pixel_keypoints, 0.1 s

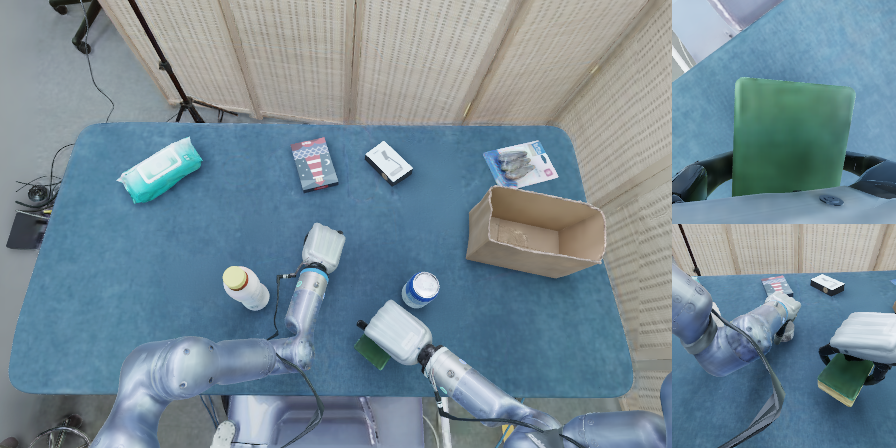R 96 231 730, -10 50 86, -82 -53 21, 57, tips -11 95 115, -24 144 132, -26 82 77, -42 82 68, -57 81 56. L -30 77 867, 0 36 93, 41 -85 33, 79, tips 9 81 127, 23 150 140, 34 78 102, 40 80 69, 56 80 59. Camera 854, 1 -37 -93

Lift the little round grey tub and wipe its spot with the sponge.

R562646500554677507540663494t500500500i500500500 L486524496497519498478577494
